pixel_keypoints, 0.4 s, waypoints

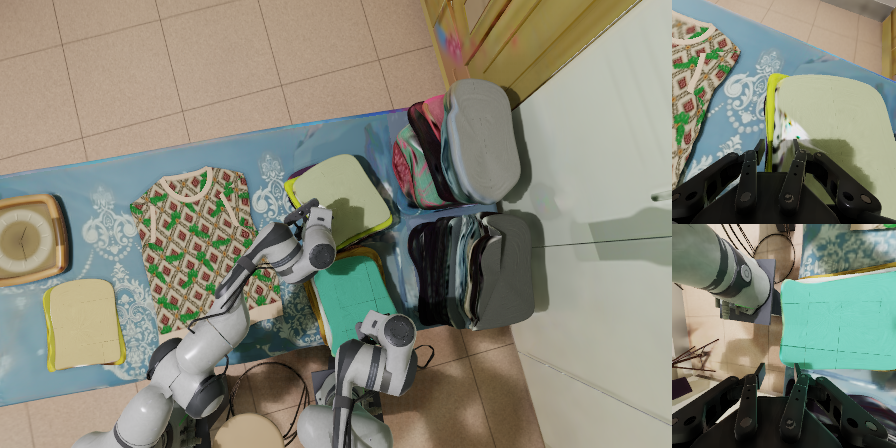R 167 353 1184, 6 33 94, -27 -90 33, 50. L -82 -19 1328, -13 -31 94, 84 -54 -6, 49. Camera 1437, 0 -10 -100

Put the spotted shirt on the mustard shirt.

R557669500558687501550657499 L479510511486484510467502511
